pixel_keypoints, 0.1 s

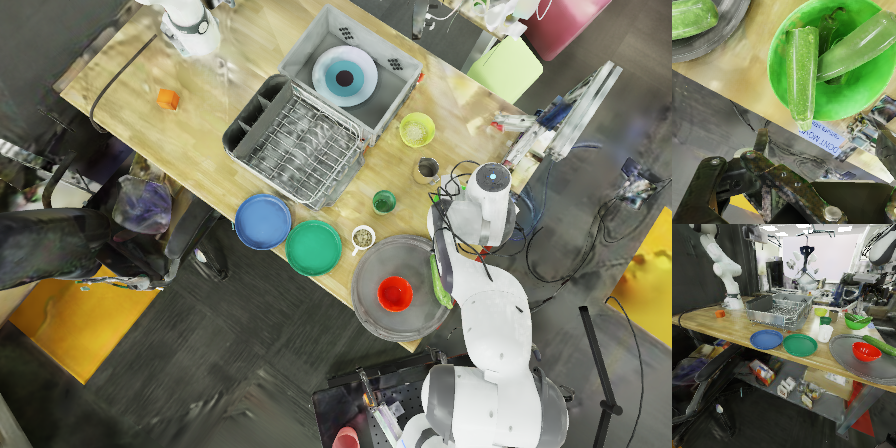R 405 -41 1168, 21 17 96, 5 -99 16, 88. Camera 1328, 0 -16 -99

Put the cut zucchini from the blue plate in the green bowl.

R644468490641509490639455491
